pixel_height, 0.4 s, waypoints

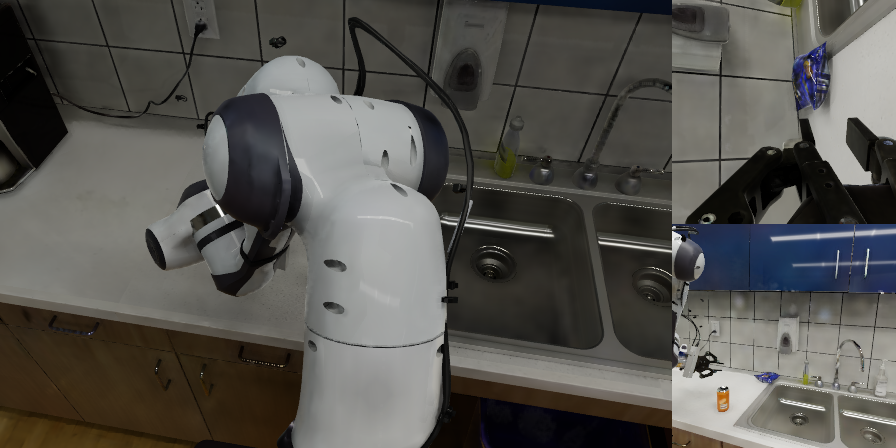R -47 759 768, 68 32 66, -9 93 -36, 30. Camera 1115, 0 74 67, 100 0 0

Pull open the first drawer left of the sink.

R252263309492511492499
